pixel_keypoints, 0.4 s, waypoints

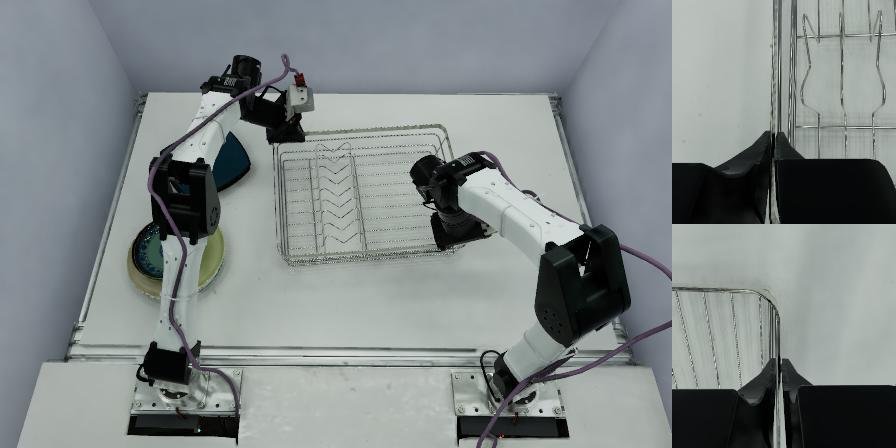R 224 40 950, 36 38 86, 11 89 -44, 4. L -79 -203 1081, 81 15 57, 11 91 -39, 4. Camera 962, 0 -49 -87

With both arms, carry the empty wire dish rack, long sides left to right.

R598499514608528510610539512 L421352518469376512468367510
